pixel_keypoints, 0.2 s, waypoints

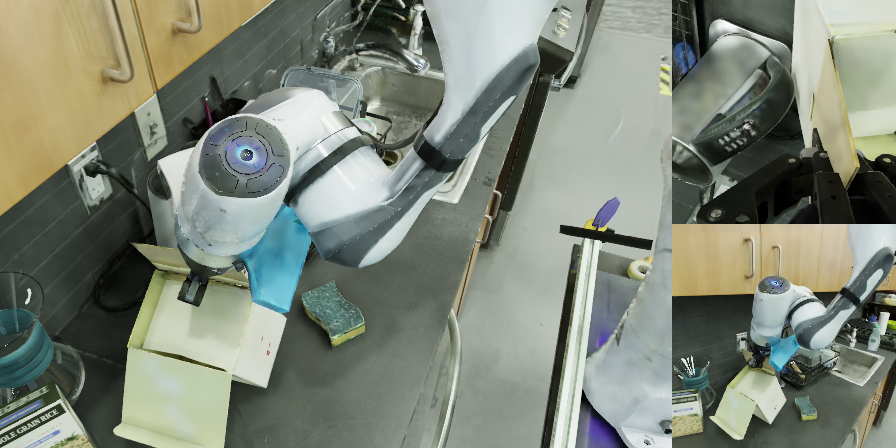R -177 62 735, -30 34 89, -28 86 -42, 3. Camera 801, 0 -72 -69

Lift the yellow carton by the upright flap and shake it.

R419516396417531421411553428
